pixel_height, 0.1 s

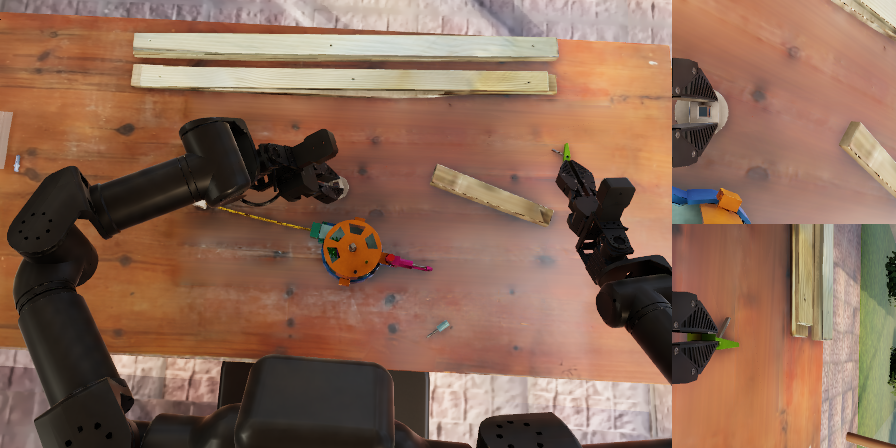R 486 1096 372, -2 55 84, 100 0 2, 8. L -5 1092 334, 48 87 14, 29 0 -96, 21. Camera 1122, 0 97 23, 100 0 0

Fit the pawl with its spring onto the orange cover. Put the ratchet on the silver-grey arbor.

R569167028501500500492 L334185030500500500479
